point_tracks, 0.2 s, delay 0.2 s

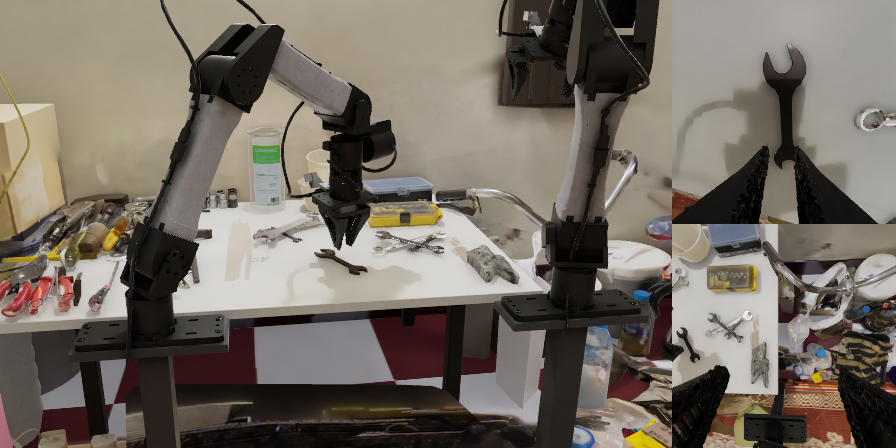R 365 -236 1163, -8 72 69, 99 -1 12, 94. L 13 31 1188, -3 92 39, 85 -18 50, 25. Camera 456, 0 -95 -32
0: (561.6, 29.8, 1.080)
1: (509.7, 91.3, 1.156)
2: (570.6, 92.4, 1.169)
10: (345.9, 178.8, 1.141)
11: (353.6, 238.7, 1.199)
12: (332.9, 243.4, 1.177)

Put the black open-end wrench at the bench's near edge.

0: (561.6, 29.8, 1.079)
1: (509.7, 91.3, 1.156)
2: (570.6, 92.4, 1.169)
10: (347.0, 186.9, 1.163)
11: (353.1, 245.9, 1.219)
12: (333.3, 250.8, 1.193)
